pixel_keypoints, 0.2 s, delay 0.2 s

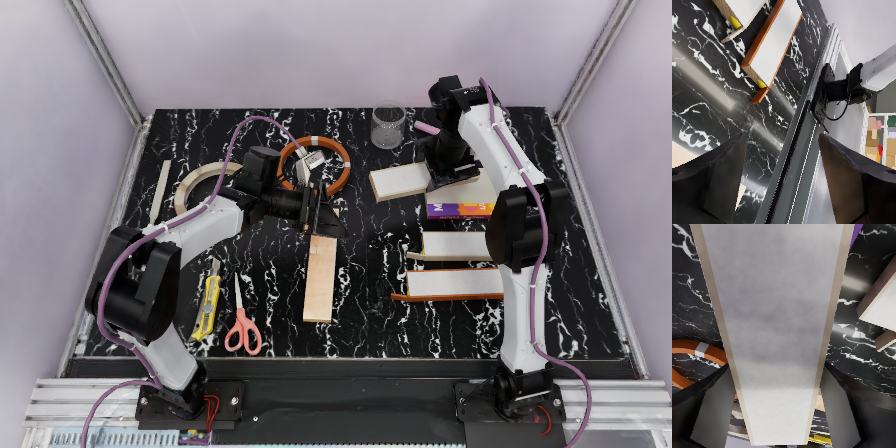R 202 -107 1026, 5 36 93, 28 89 -36, 64. L 5 14 914, 94 15 31, 31 -1 -95, 61. Camera 949, -2 -52 -85

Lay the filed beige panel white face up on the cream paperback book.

R618380537611416523616439533 L457502506523528506502514528
